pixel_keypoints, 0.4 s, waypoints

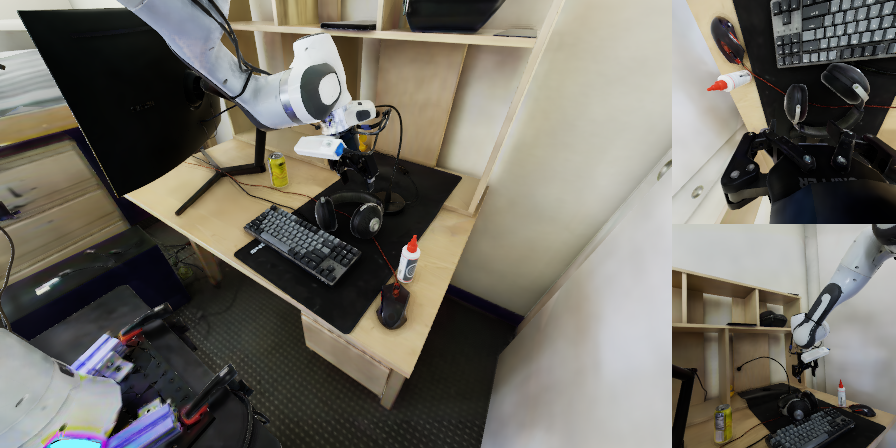R 60 -101 707, 31 73 61, -67 -28 69, 88. Camera 555, -1 -76 -65

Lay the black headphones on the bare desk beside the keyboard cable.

R520448613546505602517490599
